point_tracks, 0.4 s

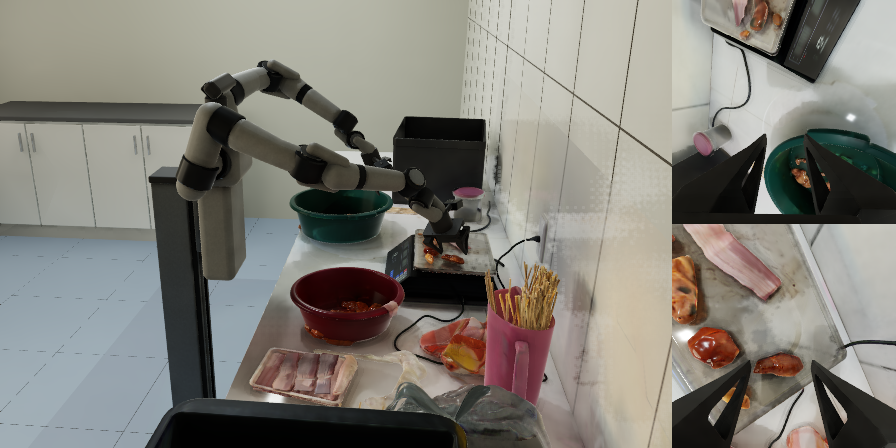R 324 73 1859, 41 73 55, 81 -1 -59, 72. L 155 -113 2168, 39 88 27, -89 44 -15, 44. Camera 847, 0 -94 -34
0: (439.2, 218.3, 1.793)
1: (438.2, 250.0, 1.886)
2: (468.6, 250.5, 1.832)
10: (370.2, 155.2, 2.135)
11: (375.4, 193.3, 2.163)
12: (392.9, 184.7, 2.172)

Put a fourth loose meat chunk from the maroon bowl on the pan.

0: (438.6, 211.9, 1.780)
1: (435.7, 244.3, 1.873)
2: (467.7, 244.0, 1.823)
10: (370.2, 155.1, 2.135)
11: (375.3, 193.3, 2.163)
12: (393.1, 184.6, 2.173)
